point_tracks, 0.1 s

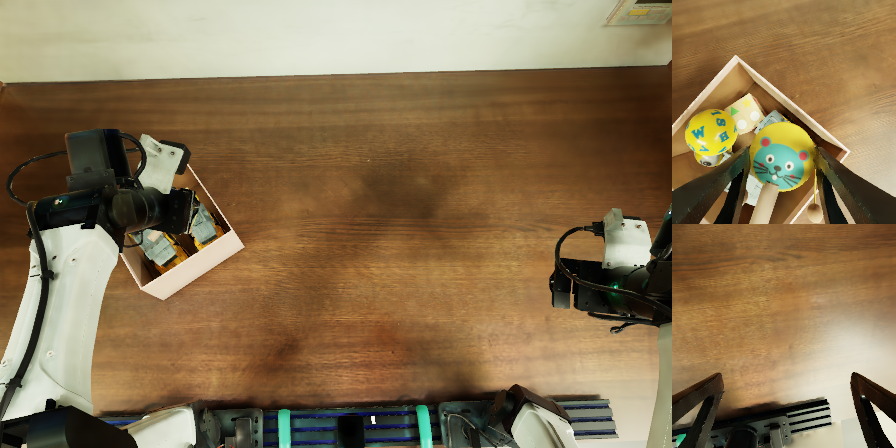R 374 91 605, 13 10 99, 99 8 -13, 95. L -260 -34 682, 11 -12 99, 98 20 -8, 50. Camera 792, 0 -36 -93
0: (638.0, 290.7, 0.487)
1: (548.1, 281.9, 0.613)
2: (631.2, 289.6, 0.597)
10: (137.4, 209.7, 0.564)
11: (199.8, 207.4, 0.679)
12: (159.9, 199.2, 0.685)

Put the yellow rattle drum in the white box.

0: (637.9, 290.5, 0.486)
1: (548.0, 281.7, 0.613)
2: (631.1, 289.4, 0.597)
10: (130.9, 214.0, 0.562)
11: (182.8, 206.1, 0.679)
12: (166.1, 202.8, 0.681)
